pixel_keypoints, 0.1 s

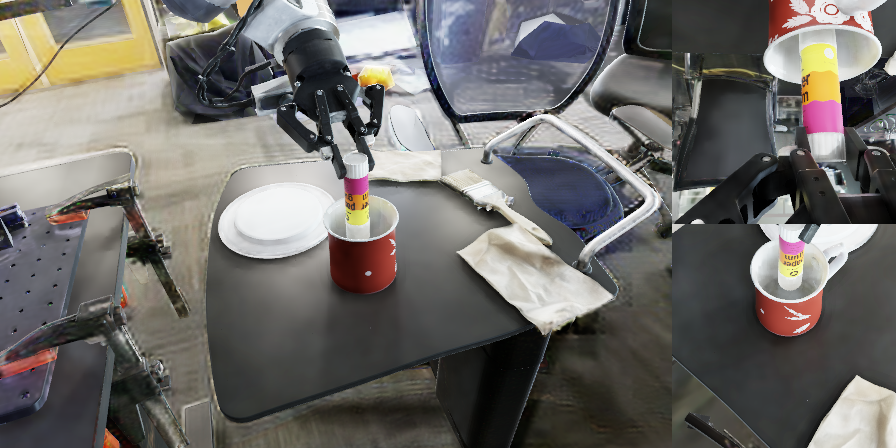R 20 -71 517, 32 91 -27, 94 -27 22, 29. Camera 431, -8 -78 -62

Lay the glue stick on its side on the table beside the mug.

R477210425502345427519339415
